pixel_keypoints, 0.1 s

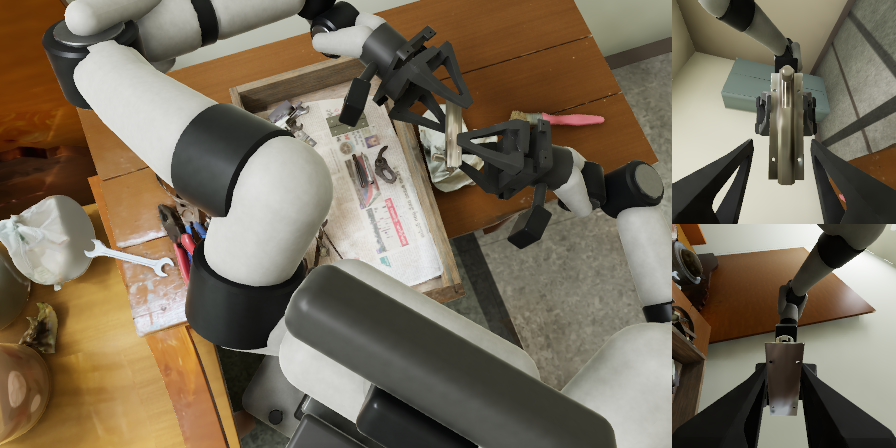R 151 -93 611, -97 -18 -17, 22 -34 -91, 32. L 144 -138 621, 72 68 -8, -22 35 91, 55. Camera 912, 0 -26 -97

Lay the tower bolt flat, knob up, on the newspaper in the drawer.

R709419500618397475624386522 L545242502601360506629309501
